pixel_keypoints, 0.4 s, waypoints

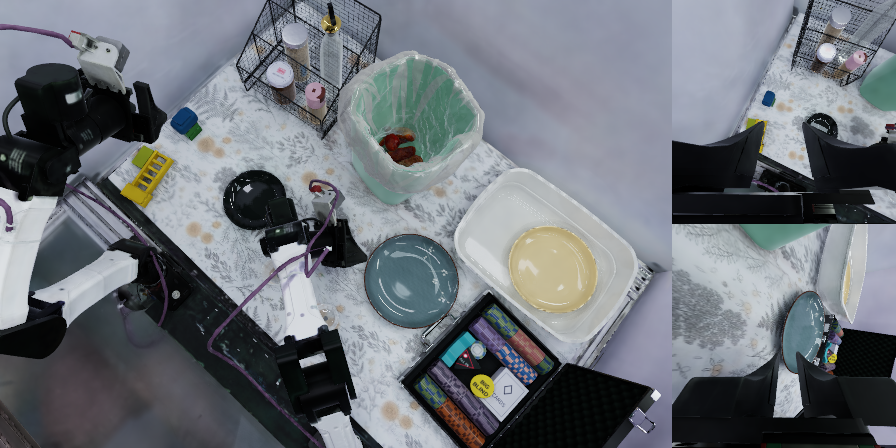R 49 67 910, 79 -8 60, 61 4 -79, 26. L -342 -205 735, 25 -62 74, 96 28 -8, 59. Camera 963, 0 -24 -97

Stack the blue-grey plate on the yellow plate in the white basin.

R477557514515546512530549505 L266377500332339500290320500
